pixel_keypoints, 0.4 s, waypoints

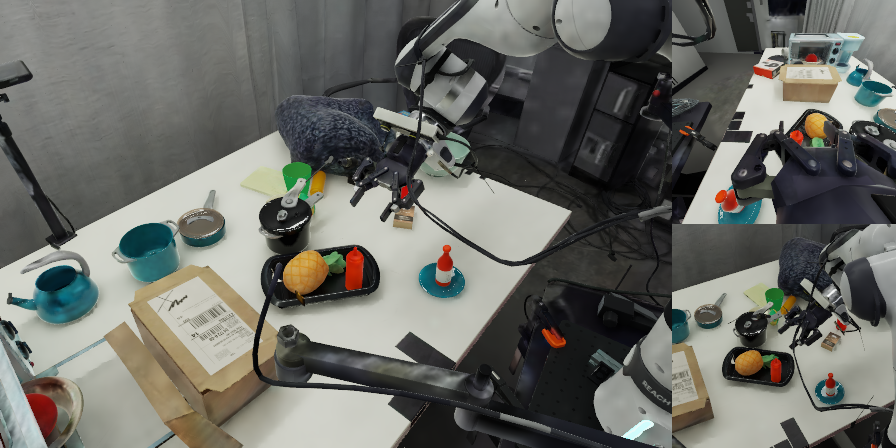R 63 -27 907, -57 80 -20, -76 -41 50, 71. Camera 747, 0 -77 -64

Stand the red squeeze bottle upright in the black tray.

R564410501549492502515466499
